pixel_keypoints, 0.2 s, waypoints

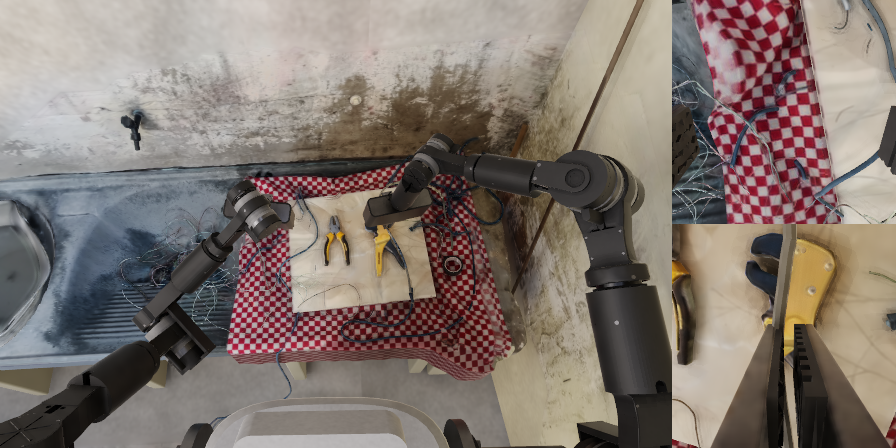R 126 -3 1211, -12 33 94, 96 -20 19, 5. L -164 -2 1195, 5 20 98, 99 10 -7, 80. Camera 1285, -2 -45 -89

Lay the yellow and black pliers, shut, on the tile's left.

R538493520529515521535513519 L424483500454502500413496500
